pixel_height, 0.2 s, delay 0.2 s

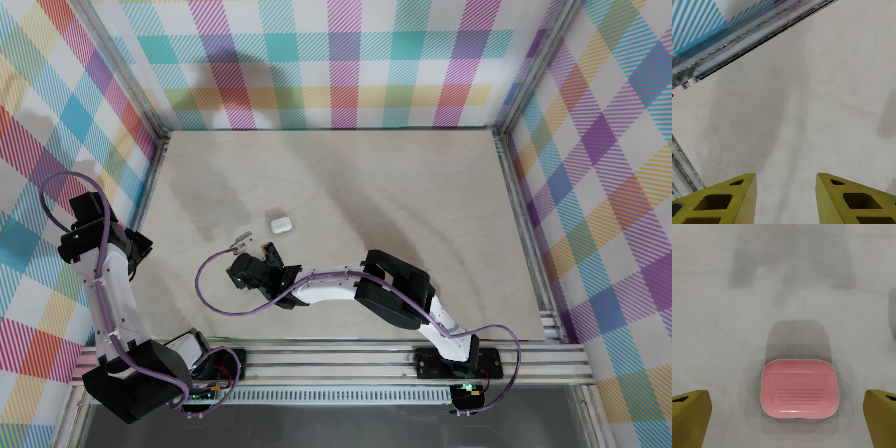R -237 872 401, -51 56 66, 79 1 61, 75. L -467 750 346, -30 91 28, 52 -8 85, 29. Camera 942, -1 87 50, 100 1 0

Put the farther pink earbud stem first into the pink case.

R252256083499502496501 L132259192500500500499
